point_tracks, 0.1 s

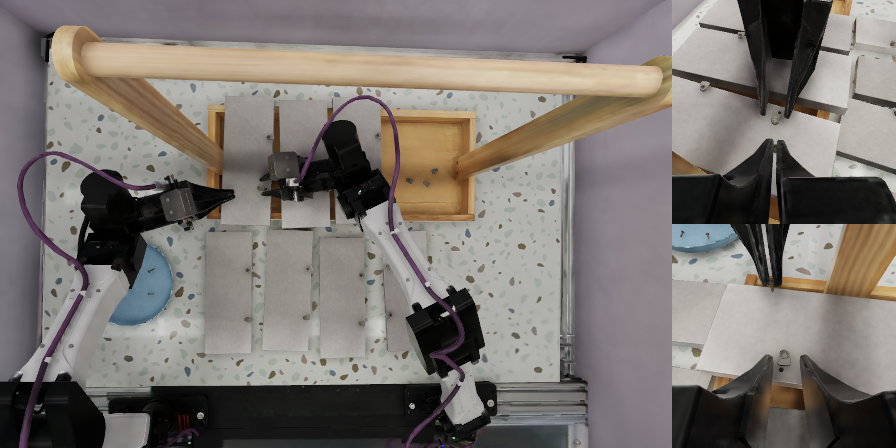R -135 -73 808, -98 13 18, -13 -99 1, 22. L -199 -53 769, 93 -29 24, 30 95 -2, 5. Camera 900, 5 -1 -100
0: (326.6, 176.8, 0.787)
1: (267.3, 196.6, 0.808)
2: (264.6, 175.1, 0.808)
10: (160.1, 213.4, 0.740)
11: (229.4, 201.2, 0.769)
12: (225.4, 188.4, 0.769)

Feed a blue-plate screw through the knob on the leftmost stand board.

0: (326.5, 177.2, 0.787)
1: (266.7, 192.2, 0.809)
2: (265.2, 179.6, 0.809)
10: (160.1, 213.5, 0.740)
11: (229.1, 200.0, 0.769)
12: (225.8, 189.6, 0.769)
